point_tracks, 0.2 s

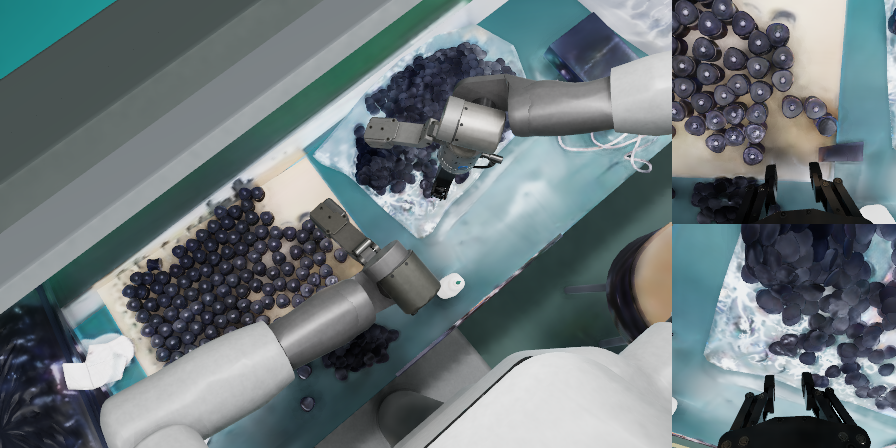R 176 -71 1046, 1 22 98, 29 -93 21, 26. L 42 85 996, -14 6 99, 75 -65 15, 32. Camera 1054, 0 -22 -98
0: (452.3, 159.4, 0.929)
1: (436.3, 194.8, 1.041)
2: (443.2, 169.8, 1.050)
10: (377.2, 278.4, 0.878)
11: (373.7, 266.1, 1.000)
12: (350.0, 287.2, 0.993)

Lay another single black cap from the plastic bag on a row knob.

0: (457.3, 153.9, 0.938)
1: (441.4, 189.1, 1.050)
2: (446.3, 164.5, 1.059)
10: (382.9, 264.5, 0.884)
11: (377.1, 253.8, 1.006)
12: (355.0, 276.7, 0.998)
